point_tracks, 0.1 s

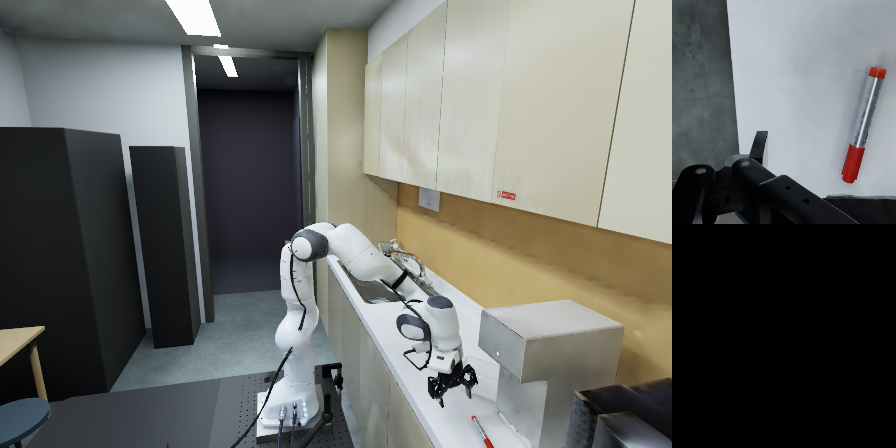R 367 546 1043, 21 95 24, 96 -24 12, 88. Camera 863, 0 -98 -21
0: (450.2, 368.5, 1.014)
1: (439.0, 406.9, 1.036)
2: (471.2, 396.2, 1.049)

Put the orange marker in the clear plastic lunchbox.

0: (454.5, 373.5, 0.997)
1: (443.3, 411.9, 1.022)
2: (477.3, 402.5, 1.026)
